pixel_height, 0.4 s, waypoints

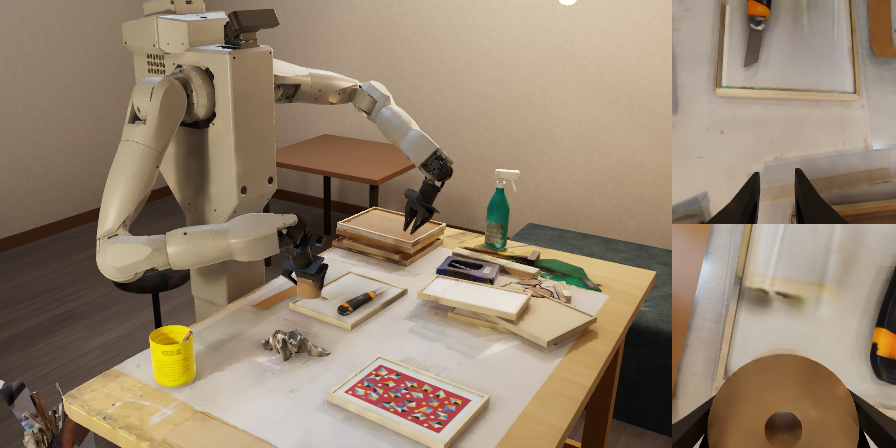R -74 816 1744, 18 91 38, 89 1 -46, 68. L 226 741 1979, -46 82 -34, -77 -19 60, 21. Camera 906, 0 34 94, 100 0 0

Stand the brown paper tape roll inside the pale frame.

R335272092500501498494 L409229166500500500501
